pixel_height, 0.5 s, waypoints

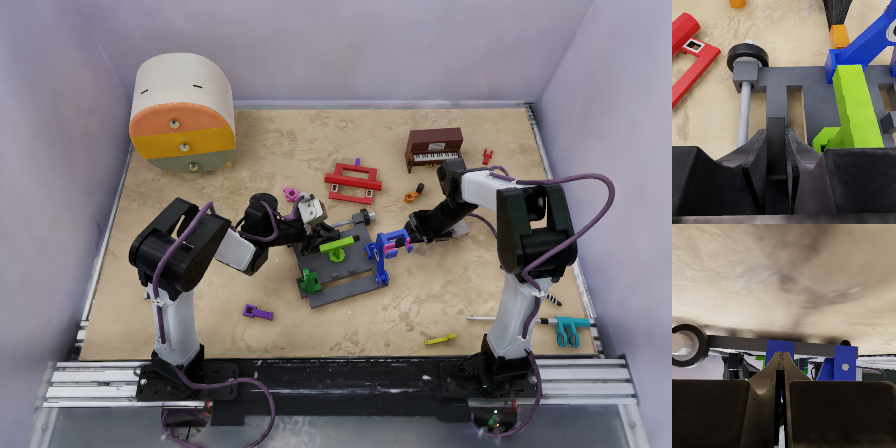R 155 933 468, -50 86 -11, 35 8 -93, 0. L -6 921 488, 92 26 29, 30 -1 -95, 14. Camera 966, 0 87 49, 100 0 0

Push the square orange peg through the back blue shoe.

R395246043497498506500 L334229055504499498486
